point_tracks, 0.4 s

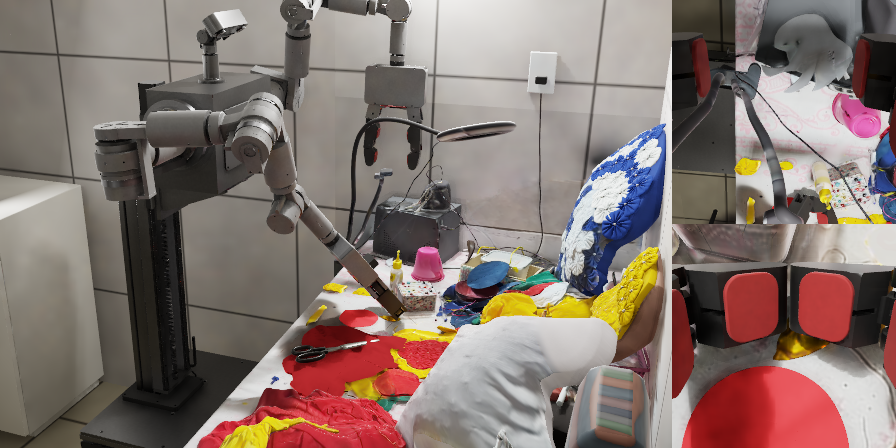R 159 228 1951, 58 66 47, 35 32 -88, 1. L 168 -186 2261, -2 95 32, 95 12 -29, 106. Camera 890, 0 -94 -34
0: (371.3, 283.1, 1.894)
1: (395.5, 310.2, 1.960)
2: (398.9, 313.6, 1.941)
10: (393.8, 122.5, 2.223)
11: (412.4, 164.1, 2.243)
12: (371.6, 160.0, 2.279)

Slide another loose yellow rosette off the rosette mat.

0: (369.5, 281.1, 1.907)
1: (393.3, 307.9, 1.974)
2: (396.7, 311.1, 1.957)
10: (393.7, 122.5, 2.223)
11: (412.4, 164.1, 2.243)
12: (371.6, 160.1, 2.279)
